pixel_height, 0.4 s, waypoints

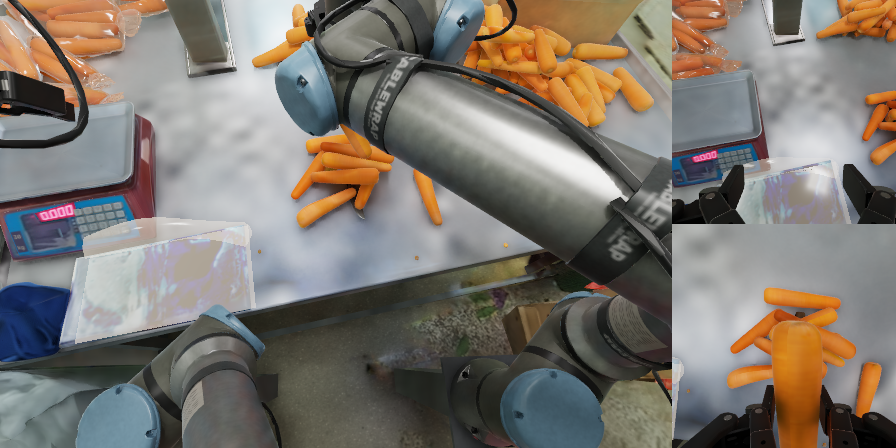R 20 496 430, -1 100 8, 93 -1 36, 40. L -372 321 284, -2 88 47, 100 1 3, 87. Camera 752, 0 92 39, 100 0 0

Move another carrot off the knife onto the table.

R368111174502508502460
